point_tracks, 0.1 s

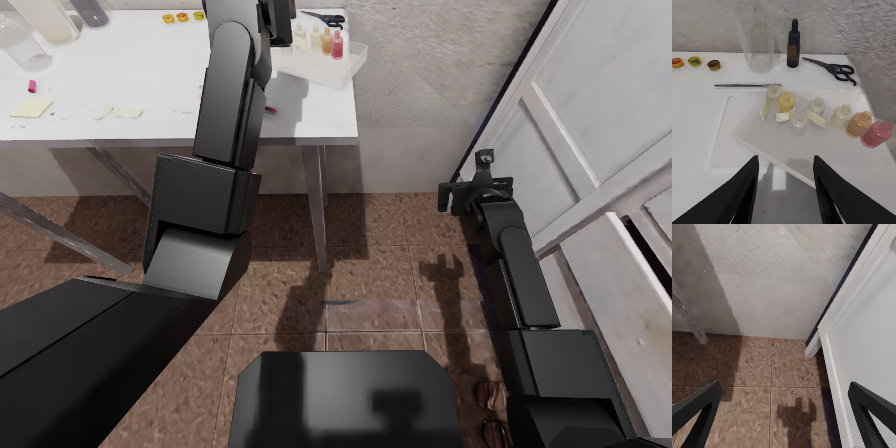R 301 -90 633, 9 -47 88, 99 -7 -14, 99. L -121 -343 472, -3 -50 87, 100 -4 2, 43. Base. Camera 321, 0 -51 -86
0: (485.0, 207.1, 0.528)
1: (438.4, 187.8, 0.642)
2: (492.3, 183.1, 0.625)
10: (249.9, 15.1, 0.368)
11: (284.9, 26.4, 0.472)
12: (248.3, 27.3, 0.471)
base: (0.000, 0.000, 0.000)

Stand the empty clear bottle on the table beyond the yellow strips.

0: (485.0, 207.1, 0.528)
1: (438.4, 187.9, 0.642)
2: (492.4, 183.2, 0.625)
10: (250.0, 15.2, 0.368)
11: (285.1, 26.2, 0.472)
12: (248.2, 27.2, 0.471)
base: (0.009, -0.003, 0.000)
